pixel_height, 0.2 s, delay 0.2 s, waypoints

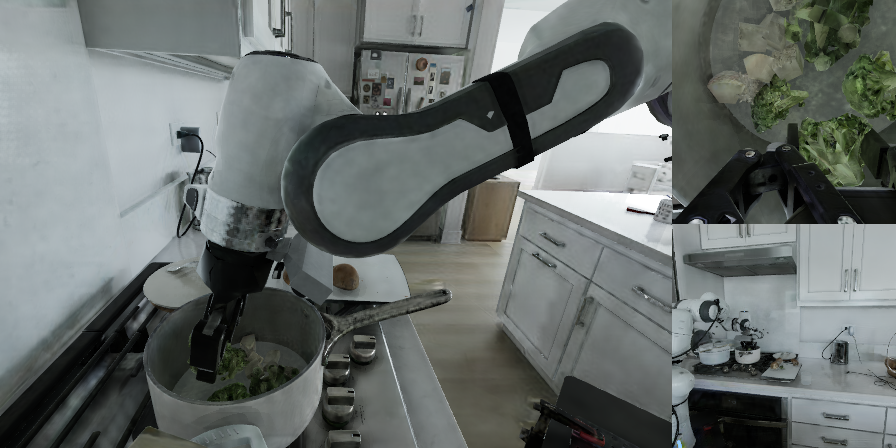R -133 300 315, -24 97 -2, -1 -3 -100, 46. Camera 408, 2 35 94, 100 -5 0

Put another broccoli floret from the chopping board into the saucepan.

R211372088503501503474
